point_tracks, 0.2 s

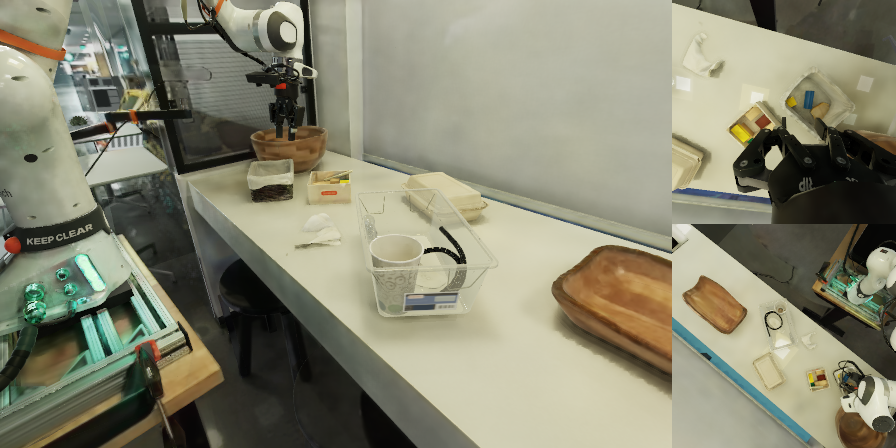R -156 -270 1034, -7 93 36, -74 -29 61, 55. Camera 406, -6 -89 -45
0: (286.3, 95.0, 0.991)
1: (293.5, 138.2, 1.011)
2: (277.9, 135.0, 1.057)

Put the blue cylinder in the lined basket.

0: (296.9, 80.3, 0.952)
1: (312.5, 124.7, 0.980)
2: (290.0, 122.9, 1.029)
